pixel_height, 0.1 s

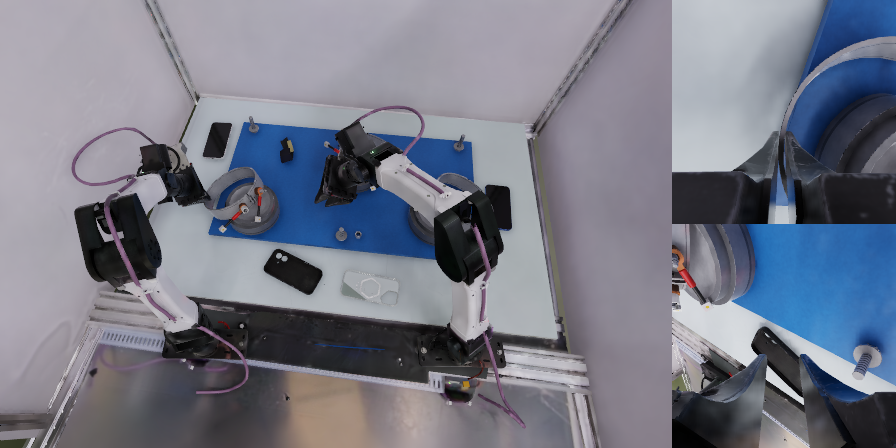R -40 800 497, -54 80 25, 83 55 3, 28. L -382 881 557, 14 81 57, 93 -30 20, 5. Camera 937, -1 88 47, 100 1 0

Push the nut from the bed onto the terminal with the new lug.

R347209128488506474501 L205197055500500500495
